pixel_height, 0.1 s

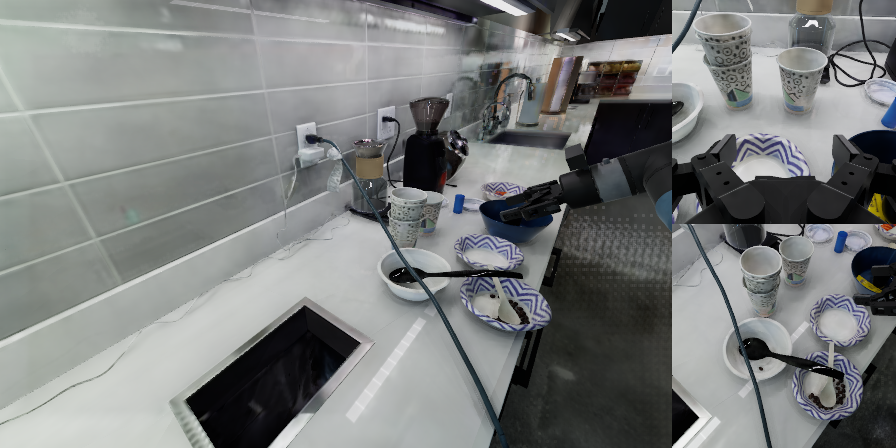R 382 292 572, -70 52 49, 58 0 82, 85. Camera 426, -3 48 88, 100 6 0

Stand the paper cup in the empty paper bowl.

R465207103500494500501
